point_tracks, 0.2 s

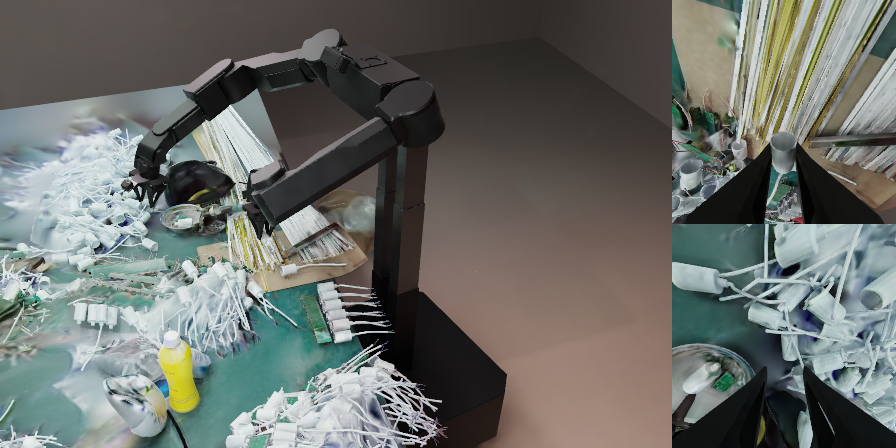R -565 -68 2117, -21 83 51, -85 -41 31, 40. L -201 30 1975, -4 90 43, 82 -21 53, 25. Base. Camera 1217, 0 -83 -56
0: (150.0, 166.1, 2.056)
1: (154.6, 205.3, 2.108)
2: (139.1, 197.2, 2.127)
10: (263.7, 195.3, 1.924)
11: (270.8, 233.1, 1.987)
12: (256.6, 236.6, 1.963)
base: (0.000, 0.000, 0.000)

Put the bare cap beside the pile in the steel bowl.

0: (149.6, 167.0, 2.058)
1: (154.0, 206.1, 2.110)
2: (138.3, 197.8, 2.128)
10: (263.8, 195.3, 1.924)
11: (270.0, 233.3, 1.986)
12: (257.5, 236.5, 1.965)
